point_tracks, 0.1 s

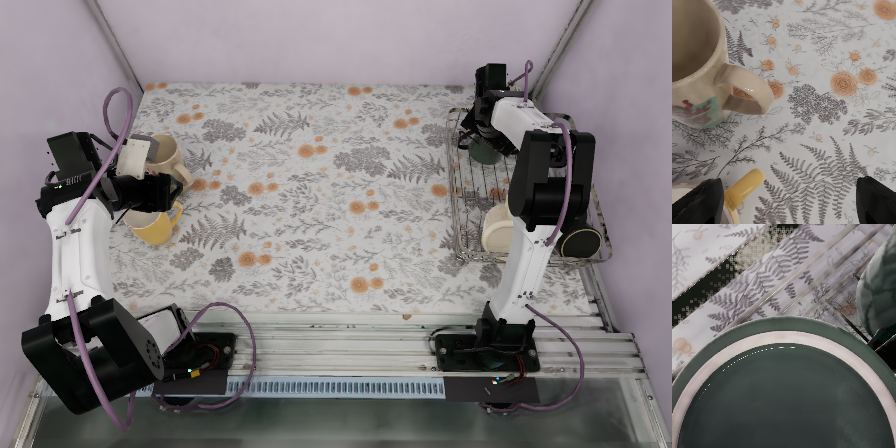R 389 -220 1002, 42 2 91, 70 63 -34, 87. L -340 -78 801, 23 -22 95, 97 14 -20, 61. Camera 846, 1 -50 -87
0: (490.3, 122.6, 0.893)
1: (476.3, 122.6, 1.019)
2: (512.3, 146.7, 0.984)
10: (118.5, 193.4, 0.688)
11: (181.8, 187.0, 0.793)
12: (145.5, 182.2, 0.810)

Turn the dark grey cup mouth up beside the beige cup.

0: (493.3, 119.2, 0.864)
1: (485.7, 125.7, 0.984)
2: (508.9, 140.5, 0.960)
10: (132.4, 196.5, 0.679)
11: (198.3, 174.8, 0.765)
12: (165.6, 177.5, 0.798)
